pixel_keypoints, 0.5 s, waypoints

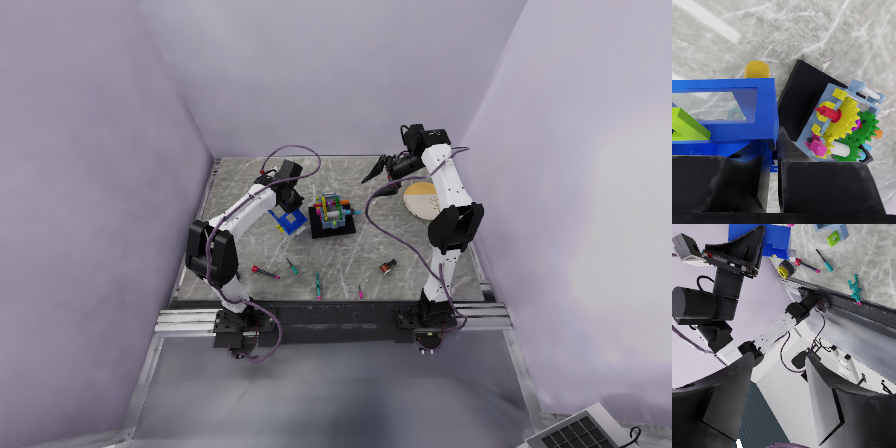R 106 -116 829, -81 35 48, 54 77 35, 54. L -150 -65 964, -7 0 100, 78 -63 5, 6. Camera 937, 2 -53 -85

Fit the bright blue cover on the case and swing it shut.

R561430466520443460530465471 L468479438473468441469471443
